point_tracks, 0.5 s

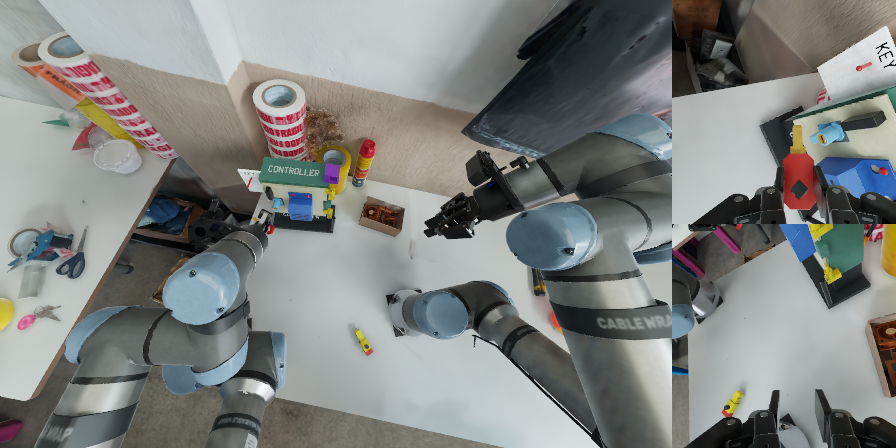R 230 9 487, -60 41 69, 38 -62 69, 33. L -195 10 540, -10 -23 97, 48 -86 -16, 27. Camera 762, 7 -38 -92
0: (485.2, 204.4, 0.404)
1: (429.8, 234.8, 0.469)
2: (430.9, 221.1, 0.505)
10: (249.9, 241.9, 0.424)
11: (267.7, 220.2, 0.536)
12: (260.3, 235.2, 0.544)

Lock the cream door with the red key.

0: (485.2, 204.4, 0.404)
1: (429.8, 234.9, 0.468)
2: (430.9, 221.0, 0.505)
10: (241.4, 230.4, 0.439)
11: (258.1, 212.1, 0.550)
12: (260.7, 218.9, 0.556)
